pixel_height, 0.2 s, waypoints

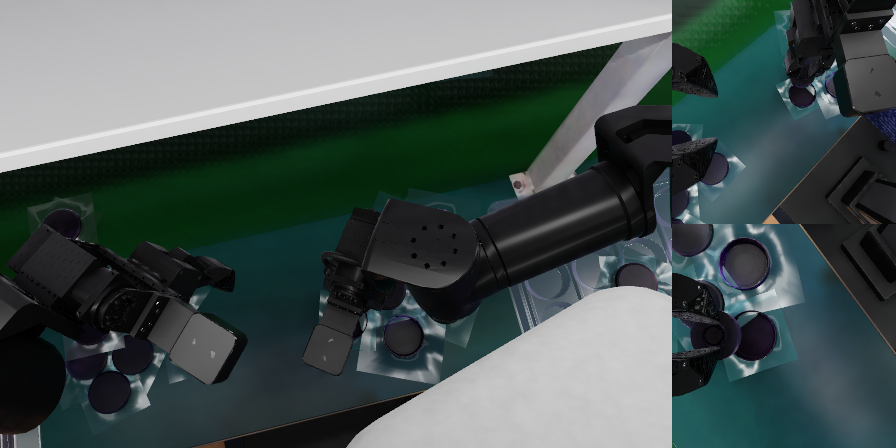R 30 835 151, 0 100 -1, -93 0 37, 24. L -144 679 113, 25 97 6, -50 19 -84, 40. Camera 888, 0 95 30, 100 0 0

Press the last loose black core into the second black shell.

R350313043500500500489 L216305209500500500498
